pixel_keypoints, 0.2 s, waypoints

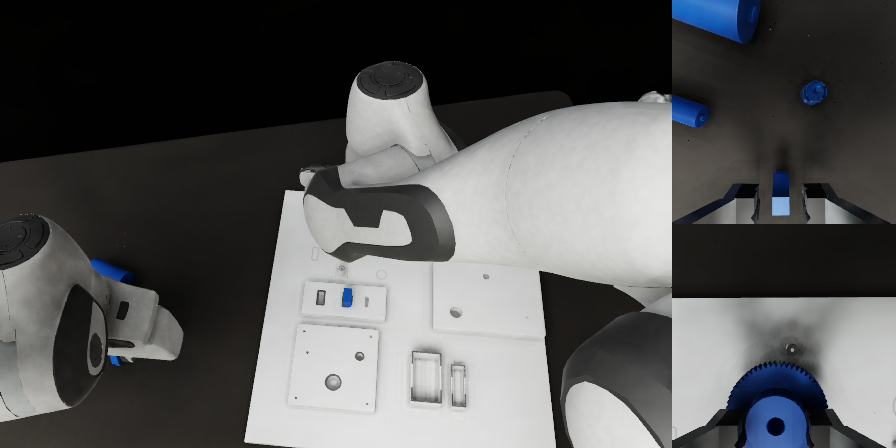R 56 -1 848, 0 53 85, 100 7 -5, 32. L -290 167 768, 2 54 84, 100 7 -6, 24. Camera 765, 0 -53 -85

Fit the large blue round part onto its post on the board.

R544425500532498499546500501 L246638502296694503263690503
